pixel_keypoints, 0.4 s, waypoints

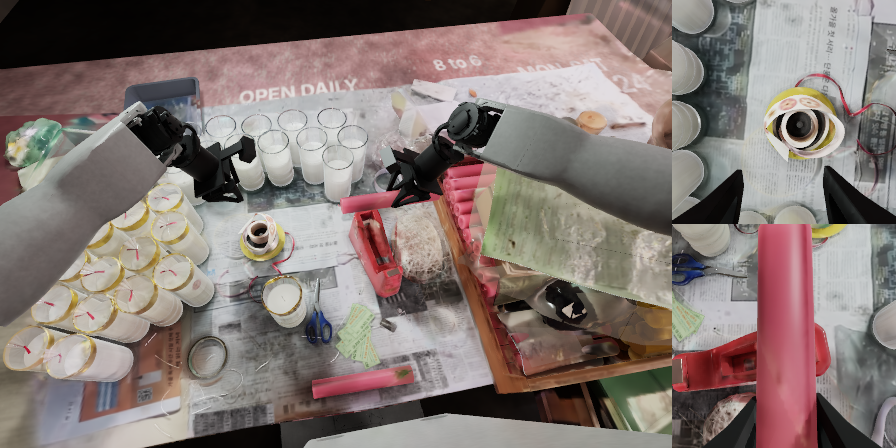R 125 -58 714, -54 53 65, -19 -83 52, 34. L -215 -74 713, 36 36 86, 25 85 -46, 48. Base. Head -10 62. Camera 802, 0 -47 -88

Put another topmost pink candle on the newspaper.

R567499397529560416523536402 L360405500403470498399428502 B500500500
